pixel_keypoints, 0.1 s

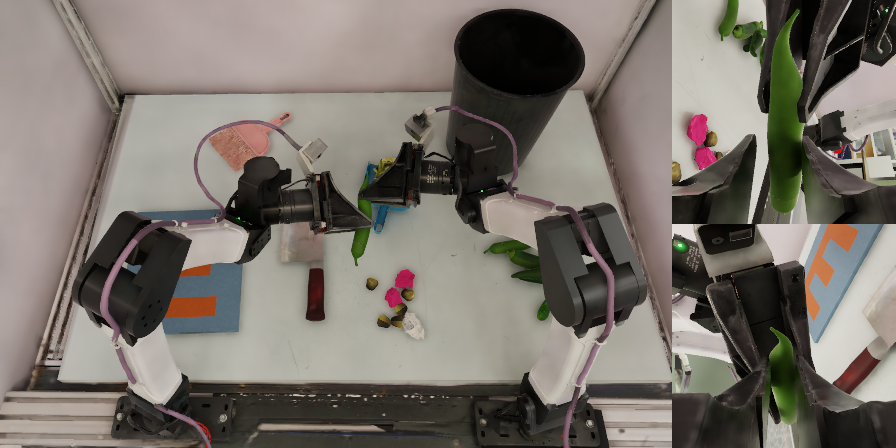R 55 -54 930, -97 -8 21, 20 21 96, 15. L 47 -5 931, 98 -9 19, 18 -10 -98, 31. Camera 968, -2 -51 -86

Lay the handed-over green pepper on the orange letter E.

R601461500531452509533456494 L460503497530493504526496489
